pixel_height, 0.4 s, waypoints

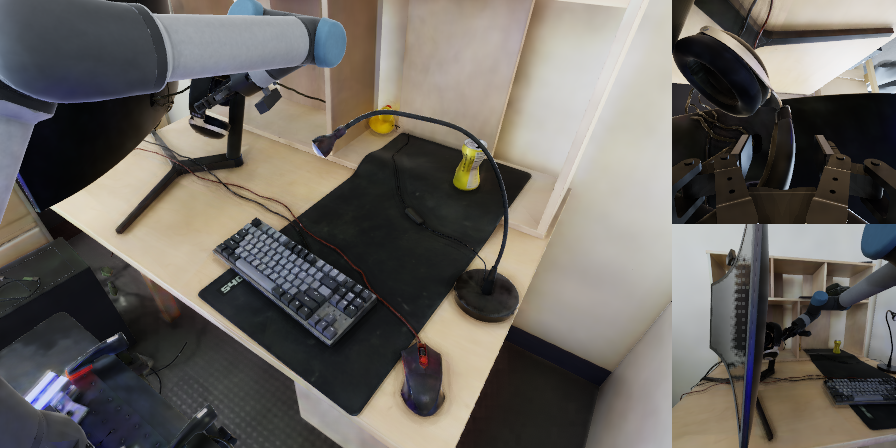R -318 400 909, -86 49 15, -21 -8 -97, 50. Camera 639, -2 66 75, 100 3 0

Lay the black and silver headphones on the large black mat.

R200104232501500500501
